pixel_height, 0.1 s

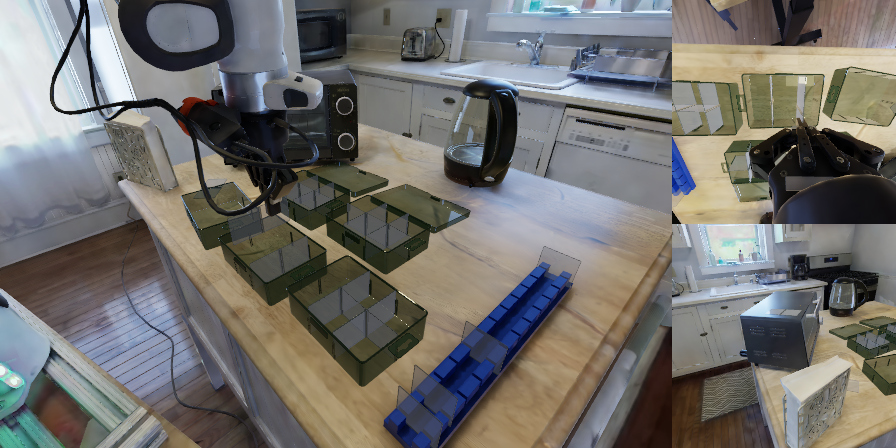R -115 286 501, -2 100 5, -65 -5 76, 2. Camera 384, -2 54 84, 100 4 0

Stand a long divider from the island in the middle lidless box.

R273210093500500500498
